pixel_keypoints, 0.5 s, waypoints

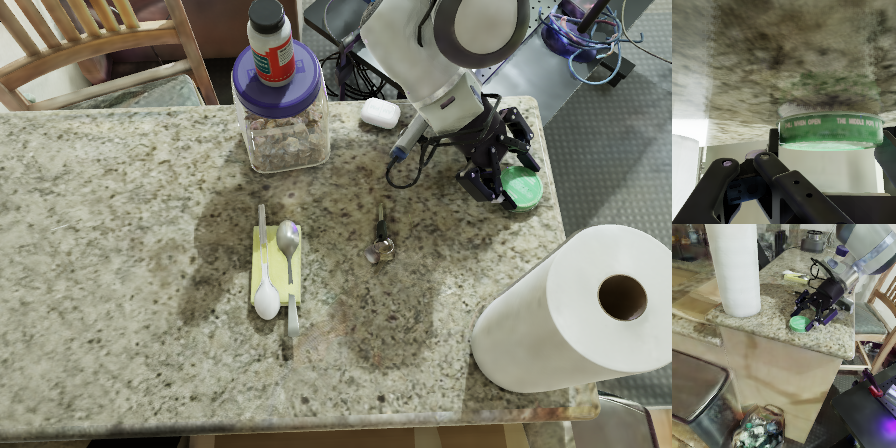R 278 -55 786, 66 65 37, 58 -76 30, 70. Camera 733, 0 -36 -93

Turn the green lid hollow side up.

R662331405672439472687402457
